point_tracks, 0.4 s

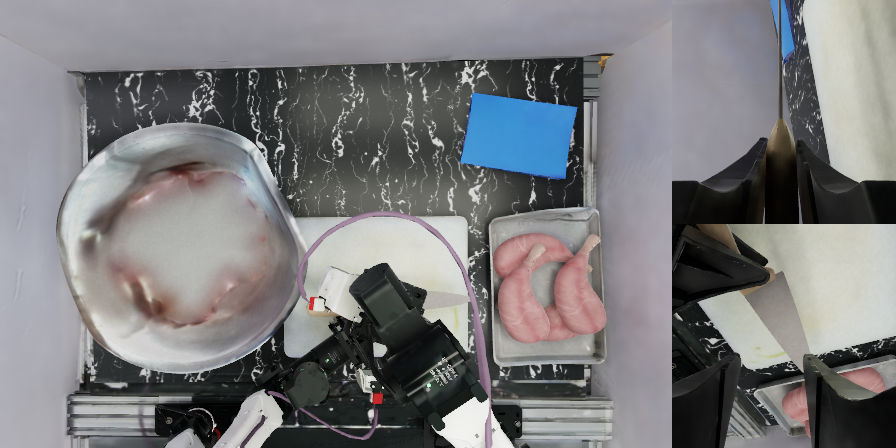R 94 139 646, -18 -6 98, 35 -94 0, 48. L 65 159 751, 83 -53 18, -14 12 98, 20. Camera 852, -1 2 -100
0: (420.2, 330.7, 0.529)
1: (384.7, 325.5, 0.646)
2: (399.0, 287.8, 0.647)
10: (317.7, 341.3, 0.729)
11: (366.9, 304.5, 0.771)
12: (371.5, 306.3, 0.731)

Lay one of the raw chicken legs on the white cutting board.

0: (461.6, 334.2, 0.536)
1: (412.7, 336.7, 0.654)
2: (446.7, 283.0, 0.656)
10: (311.3, 360.3, 0.727)
11: (359.0, 319.2, 0.761)
12: (359.9, 318.7, 0.742)
